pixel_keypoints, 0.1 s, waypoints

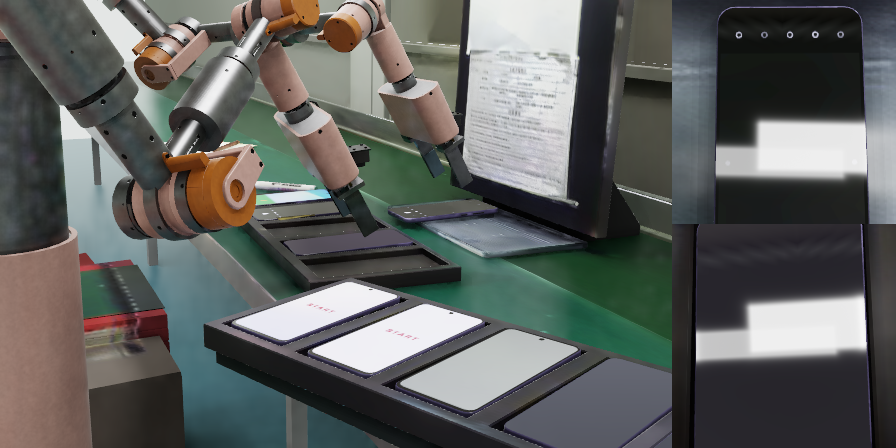R 27 -12 1183, 45 79 43, 32 31 -90, 78. L 179 -82 1397, 46 80 39, 38 22 -90, 78. Camera 330, 0 -97 -24

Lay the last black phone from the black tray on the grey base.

R480376499509472499534503498 L579321502627425501597410501
